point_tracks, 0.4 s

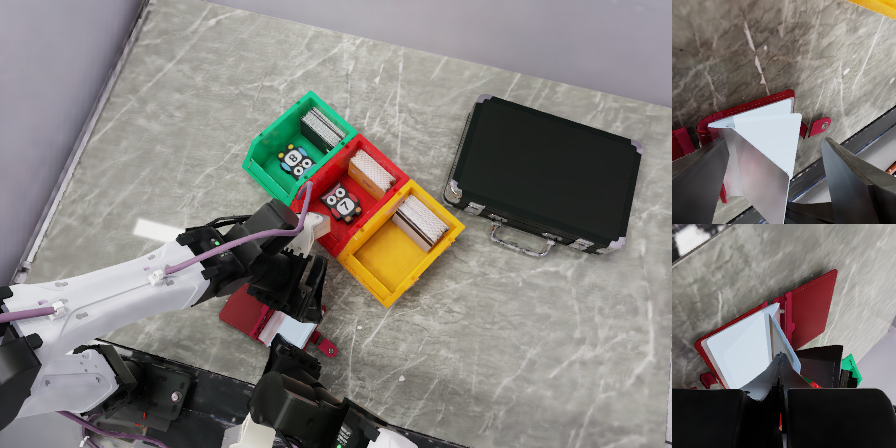R -95 191 684, -57 -11 81, -66 -53 -53, 0. L -57 132 721, 52 33 79, 76 25 -61, 75. Camera 766, 0 -27 -96
0: (316.3, 376.1, 0.586)
1: (280.2, 348.3, 0.689)
2: (270.9, 343.4, 0.679)
10: (252.8, 288.5, 0.627)
11: (322.9, 314.7, 0.692)
12: (282.0, 294.0, 0.750)

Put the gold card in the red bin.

0: (316.0, 375.3, 0.589)
1: (280.0, 347.5, 0.692)
2: (270.8, 342.6, 0.681)
10: (252.8, 288.5, 0.627)
11: (323.2, 314.9, 0.692)
12: (281.8, 293.9, 0.750)
